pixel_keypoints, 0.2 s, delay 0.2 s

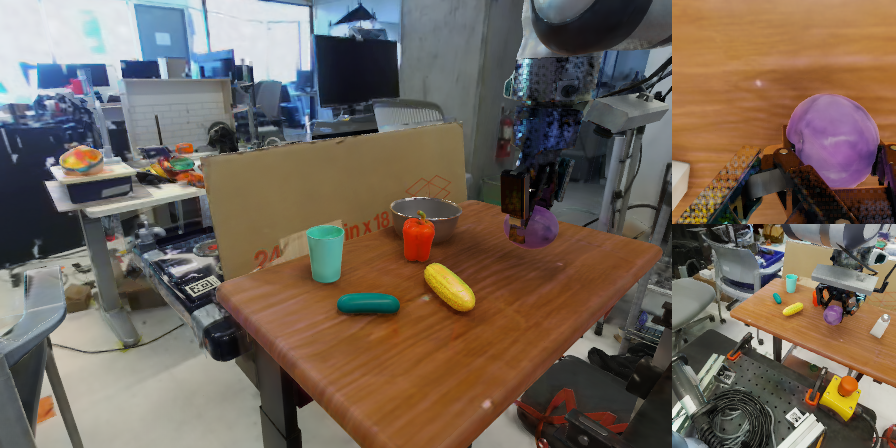R 263 9 531, 2 93 36, -77 24 -58, 49. Camera 253, -1 -94 -35

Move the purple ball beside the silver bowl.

R673392539666515511655522557
